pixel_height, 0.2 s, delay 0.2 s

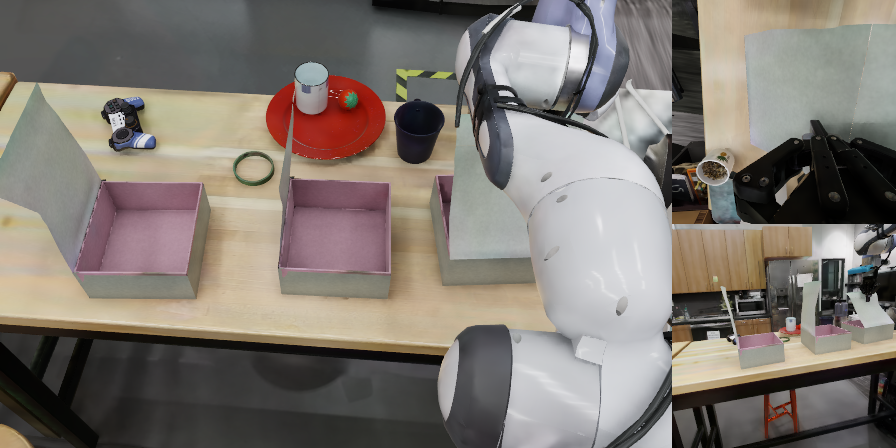R 292 723 636, 0 100 1, -6 -1 100, 0. Camera 941, 0 81 58, 100 0 0

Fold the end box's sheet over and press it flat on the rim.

R501168152499502501500
